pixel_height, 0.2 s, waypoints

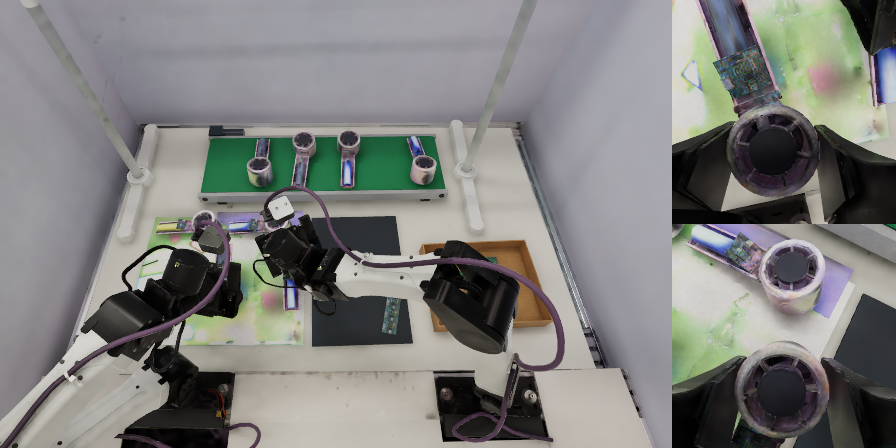R -95 777 408, -35 55 76, 88 -7 46, 59. L -213 733 284, 21 74 63, 97 -8 -22, 59. Camera 851, 1 86 52, 100 -2 0

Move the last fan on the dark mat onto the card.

R272248080500502499489 L208301100499504502460
